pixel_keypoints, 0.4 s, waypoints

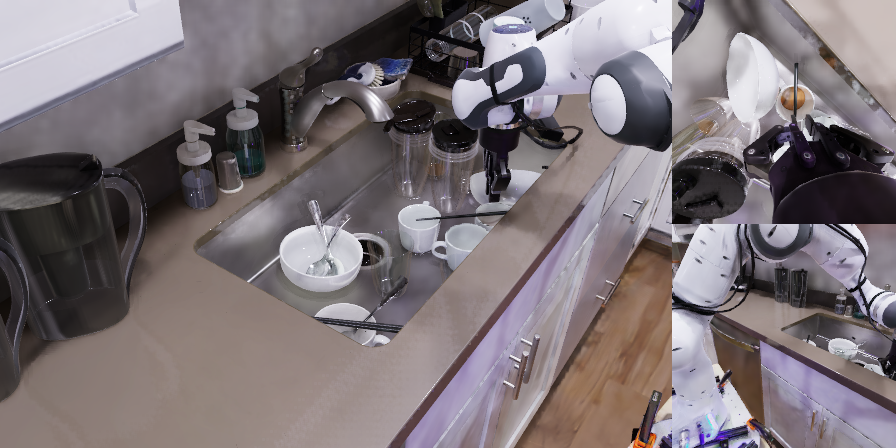R 312 -63 1405, 4 79 61, 5 61 -79, 22. Camera 768, 0 -78 -62

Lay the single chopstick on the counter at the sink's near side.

R657414528648476528654497526
